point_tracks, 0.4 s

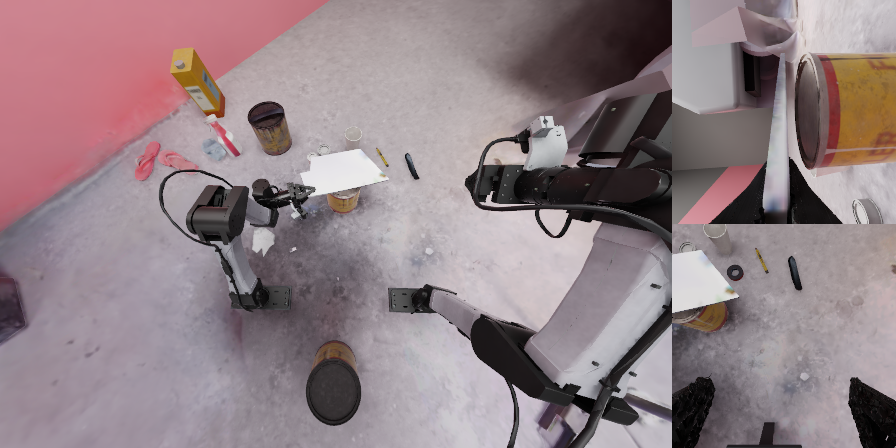R 334 -90 402, 4 -28 96, 100 1 -4, 93. L -91 -133 736, 93 -31 17, -7 30 95, 10. Camera 907, -2 -29 -96
0: (551.5, 186.9, 0.287)
1: (464.8, 182.1, 0.404)
2: (519.4, 182.1, 0.400)
10: (282.7, 199.0, 0.715)
11: (313.0, 191.8, 0.750)
12: (312.7, 188.2, 0.722)

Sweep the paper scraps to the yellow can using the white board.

0: (551.5, 187.1, 0.287)
1: (464.6, 182.2, 0.404)
2: (519.5, 182.2, 0.400)
10: (281.6, 202.1, 0.726)
11: (311.5, 194.7, 0.757)
12: (311.2, 192.3, 0.738)
